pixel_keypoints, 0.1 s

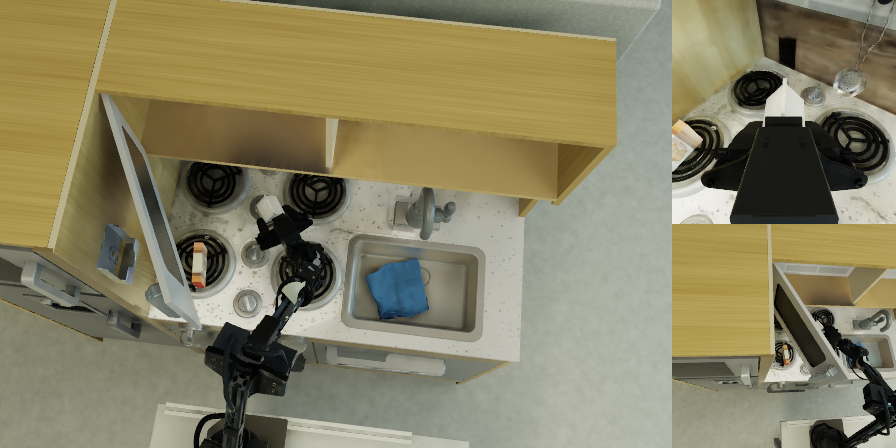R -107 -8 1198, -44 -54 71, 86 -47 18, 39. Camera 1249, 0 -30 -95

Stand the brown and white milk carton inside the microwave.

R463547446432487453442479446
